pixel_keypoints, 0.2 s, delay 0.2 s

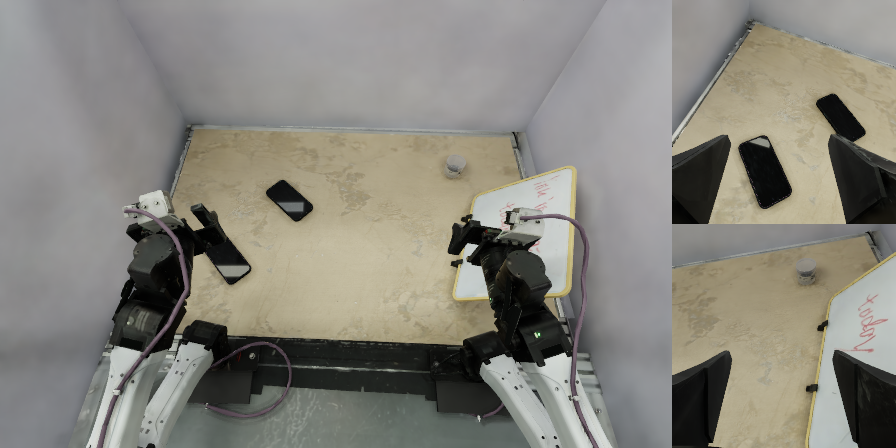R 302 12 742, 8 -77 63, 99 15 7, 88. L -299 -7 722, -20 -74 64, 96 -29 -3, 88. Camera 910, -1 -49 -87

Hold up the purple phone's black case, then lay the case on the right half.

R645586511602509486653497471 L356550539388491570344520569
